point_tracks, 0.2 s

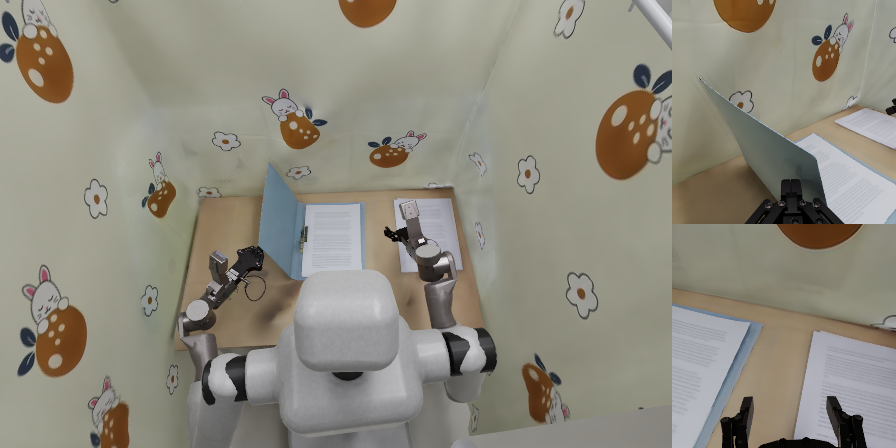R 207 10 1245, -19 -37 91, 96 -25 10, 70. L -224 68 1151, 59 -68 44, 81 49 -32, 0. Camera 1212, -3 -52 -85
0: (412.1, 241.8, 1.136)
1: (385.8, 230.3, 1.241)
2: (411.5, 223.5, 1.250)
10: (234.9, 275.5, 1.097)
11: (265.1, 248.1, 1.147)
12: (260.2, 244.7, 1.154)

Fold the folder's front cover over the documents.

0: (412.2, 241.7, 1.136)
1: (385.8, 230.3, 1.241)
2: (411.6, 223.4, 1.250)
10: (242.0, 271.7, 1.094)
11: (274.3, 246.6, 1.140)
12: (269.6, 242.8, 1.148)
